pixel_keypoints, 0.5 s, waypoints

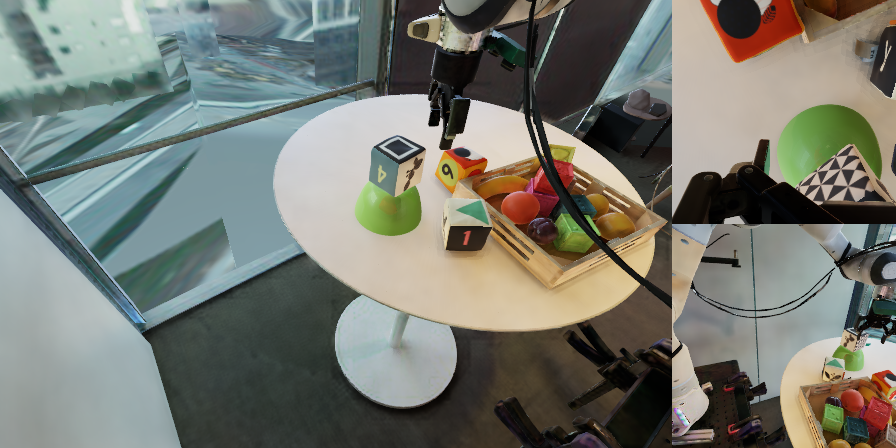R 205 -173 648, 1 72 70, 3 70 -72, 88. Camera 509, 1 -70 -71

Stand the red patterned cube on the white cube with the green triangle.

R643283577634354553616383589
